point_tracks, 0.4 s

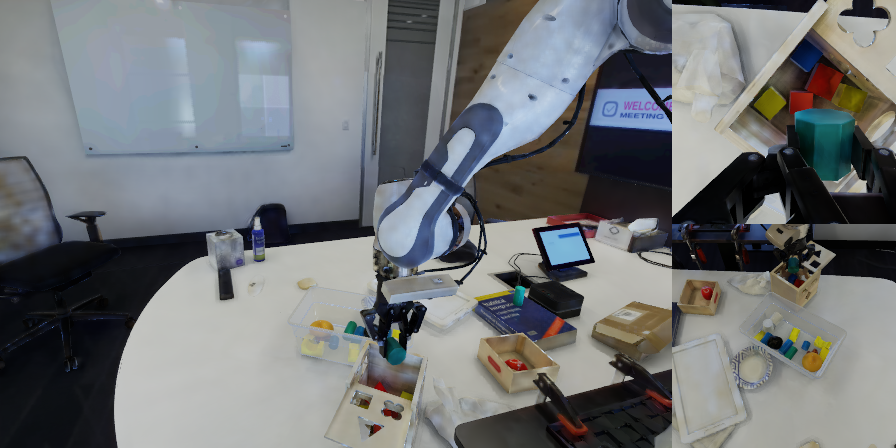R 118 258 713, 2 98 18, -96 7 -28, 40. Camera 669, 2 -94 -34
0: (393.9, 293.9, 0.692)
1: (406.2, 346.5, 0.722)
2: (379.8, 351.4, 0.705)

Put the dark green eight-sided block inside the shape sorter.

0: (393.7, 293.9, 0.686)
1: (396.2, 348.3, 0.711)
2: (387.2, 350.0, 0.705)
